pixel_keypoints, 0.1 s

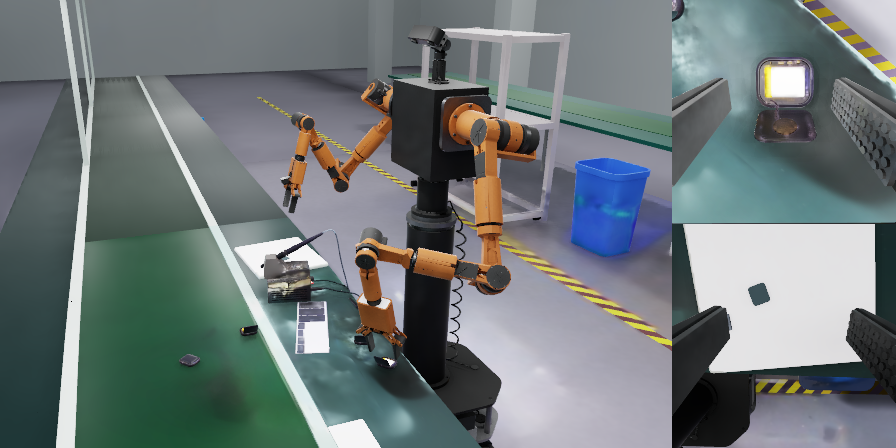R -177 -54 2266, -23 94 23, -33 -30 89, 72. L 127 337 1608, 18 78 60, 85 18 -49, 65. Camera 912, 0 -94 -34

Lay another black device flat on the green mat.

R461432500457484500450473500 L543654510565707509534693511
